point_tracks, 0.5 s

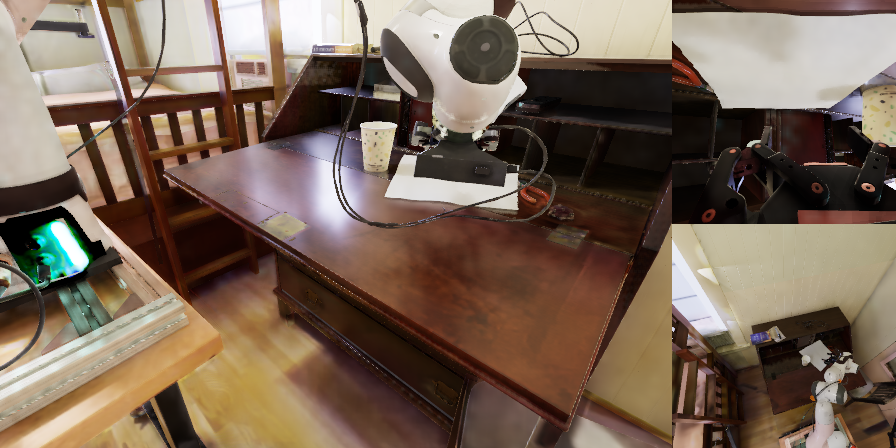R 233 -153 669, 24 9 97, -96 -13 25, 88. Camera 281, -1 -88 -48
0: (457.1, 127.2, 0.553)
1: (478.5, 151.1, 0.655)
2: (423.1, 147.0, 0.682)

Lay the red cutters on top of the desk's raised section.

0: (519.3, 126.6, 0.520)
1: (535.9, 162.9, 0.613)
2: (474.7, 156.0, 0.649)
